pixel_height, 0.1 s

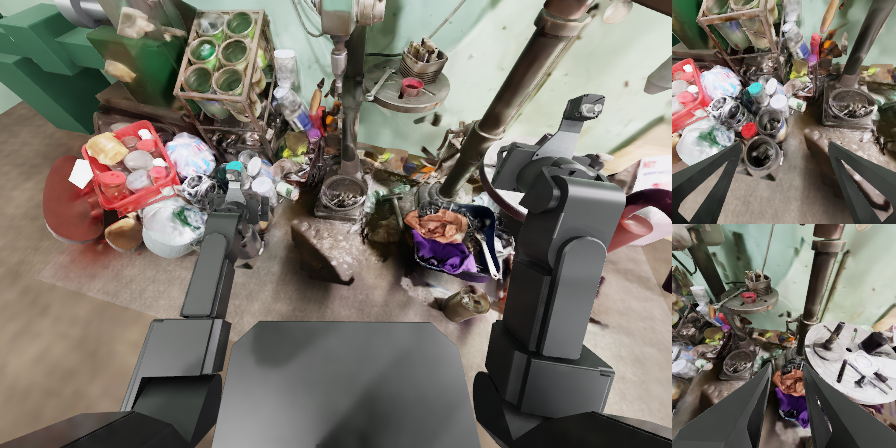R 321 291 315, 19 38 90, 98 0 -21, 36. L -254 522 382, -11 56 82, 99 15 3, 99. Base. Camera 935, 0 87 50, 100 0 0

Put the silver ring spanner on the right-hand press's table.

R514154644500500500499 L246199413 B510499504
